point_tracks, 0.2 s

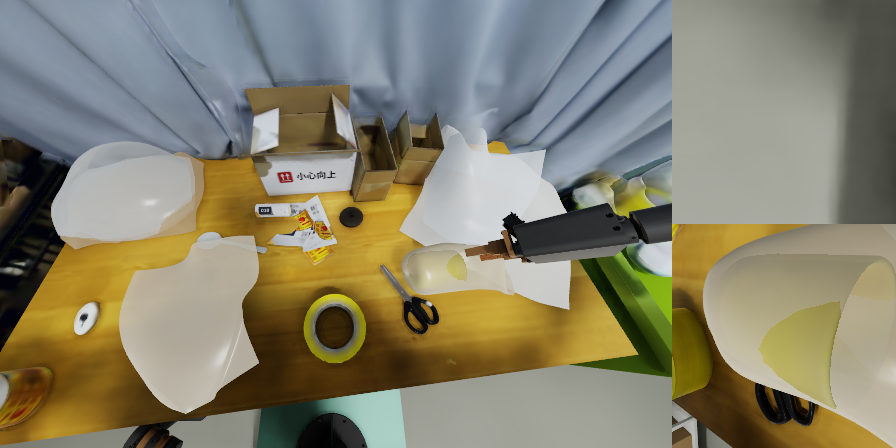R 257 53 374, -67 29 68, 74 20 65, 72. L -428 556 712, -2 36 93, 100 1 2, 72. Base. Camera 472, 1 -46 -89
0: (581.0, 237.5, 0.292)
1: (473.5, 251.3, 0.344)
2: (488.7, 256.8, 0.403)
10: (185.8, 405.3, 0.600)
11: (222.4, 389.5, 0.713)
12: (194.7, 389.5, 0.711)
base: (0.000, 0.000, 0.000)

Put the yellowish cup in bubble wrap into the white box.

0: (556.3, 253.8, 0.310)
1: (457.5, 263.8, 0.362)
2: (473.9, 265.6, 0.423)
10: (185.8, 405.3, 0.600)
11: (222.4, 389.4, 0.713)
12: (194.8, 389.5, 0.711)
base: (0.000, 0.000, -0.001)
